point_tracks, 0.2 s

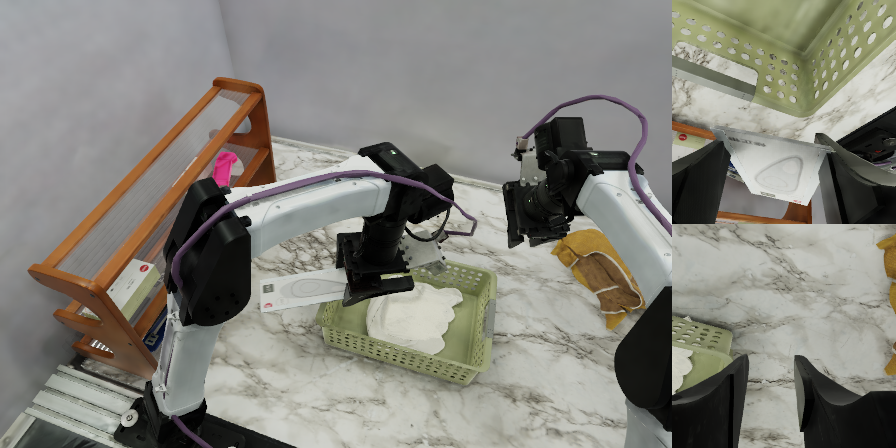R 339 25 781, 5 23 97, 100 -6 -4, 35. L 21 98 716, -8 62 78, 17 78 -60, 62. Camera 753, 0 -66 -75
0: (551.4, 222.6, 0.665)
1: (507.4, 238.8, 0.782)
2: (538.1, 237.1, 0.780)
10: (357.0, 240.2, 0.623)
11: (353.2, 304.9, 0.692)
12: (343.8, 262.7, 0.741)

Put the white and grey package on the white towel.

0: (571.5, 224.8, 0.676)
1: (519.8, 241.7, 0.791)
2: (549.3, 238.9, 0.794)
10: (384.1, 239.6, 0.614)
11: (382.9, 303.3, 0.685)
12: (376.6, 263.0, 0.732)
